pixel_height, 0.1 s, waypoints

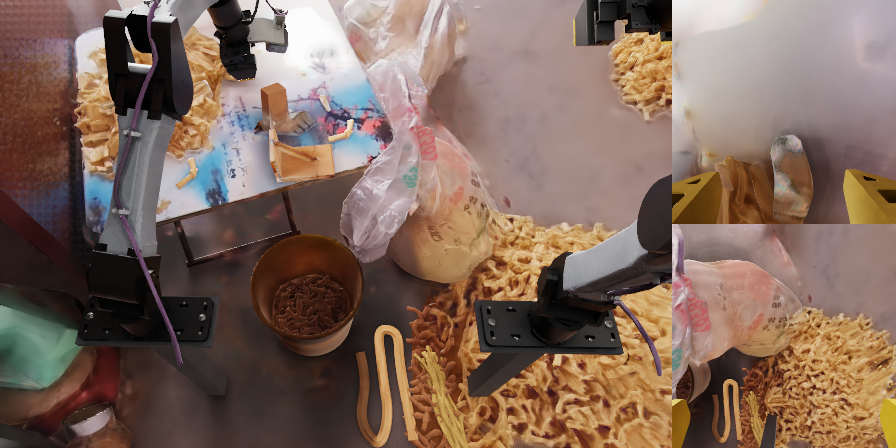R 366 400 516, 2 87 50, 100 -2 -1, 93. L -195 674 802, 9 96 25, 9 24 -97, 57. Camera 718, -1 86 51, 100 1 0

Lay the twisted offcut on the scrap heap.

R628035318 L249064034495490490481
